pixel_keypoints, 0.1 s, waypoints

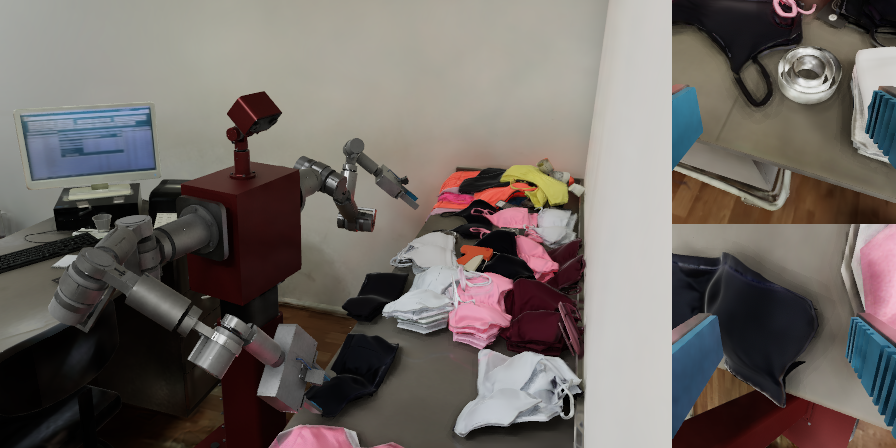R -34 342 1295, 46 56 69, -24 82 -52, 60. L 281 -80 2298, 77 61 17, -6 34 -94, 74. Base. Camera 848, 0 -94 -34

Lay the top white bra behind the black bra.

R454712498488722498479774500 L552436500578473500577461500 B500500500
